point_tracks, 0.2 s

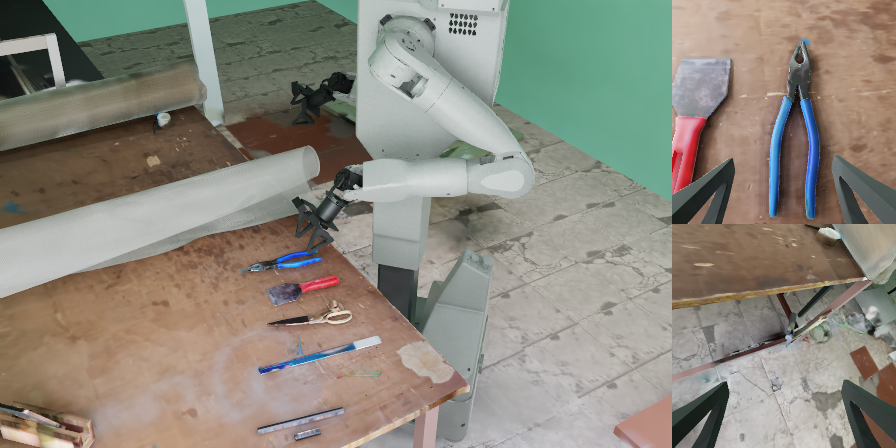R -145 -389 2622, -77 37 52, -5 -85 53, 89. L -88 49 2095, -59 77 22, -40 -52 76, 75. Base. Camera 1297, 0 -83 -56
0: (320.4, 97.0, 2.560)
1: (294.8, 124.9, 2.593)
2: (294.1, 101.0, 2.651)
10: (330.0, 208.1, 2.069)
11: (298.4, 232.7, 2.131)
12: (310.8, 250.8, 2.059)
base: (0.000, 0.000, 0.000)

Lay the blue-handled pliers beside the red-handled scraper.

0: (320.4, 96.9, 2.560)
1: (294.9, 124.9, 2.593)
2: (294.1, 100.9, 2.651)
10: (333.1, 204.7, 2.047)
11: (299.7, 228.3, 2.107)
12: (311.9, 246.9, 2.034)
base: (0.000, 0.000, -0.001)
